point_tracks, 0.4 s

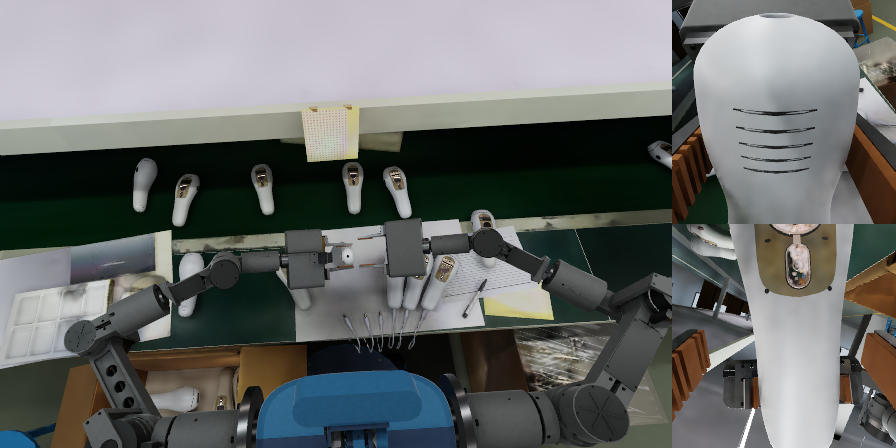R 70 71 957, -94 11 32, 7 99 -12, 63. L 28 79 930, 96 -4 28, 6 100 -7, 47. Camera 1124, -2 -46 -89
0: (410.9, 247.8, 0.918)
1: (362.2, 235.6, 0.962)
2: (364.9, 268.3, 0.952)
10: (299.5, 259.3, 0.897)
11: (348.4, 269.7, 0.927)
12: (346.6, 242.5, 0.932)

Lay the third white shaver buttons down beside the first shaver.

0: (410.9, 247.9, 0.918)
1: (362.2, 235.9, 0.961)
2: (364.8, 268.1, 0.952)
10: (289.3, 265.9, 0.899)
11: (335.2, 272.2, 0.945)
12: (336.4, 263.9, 0.943)
